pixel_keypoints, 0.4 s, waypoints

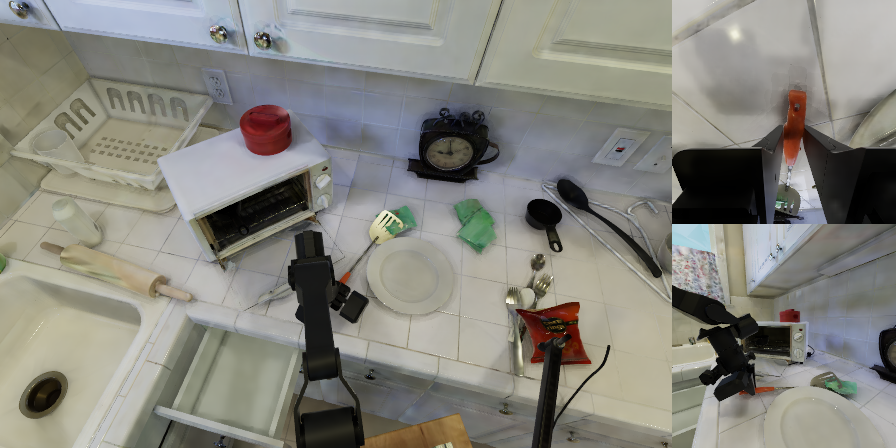R -2 163 866, 23 27 94, -82 -47 34, 14. Camera 820, -1 -58 -82

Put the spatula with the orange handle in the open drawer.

R479582430498594443490587438
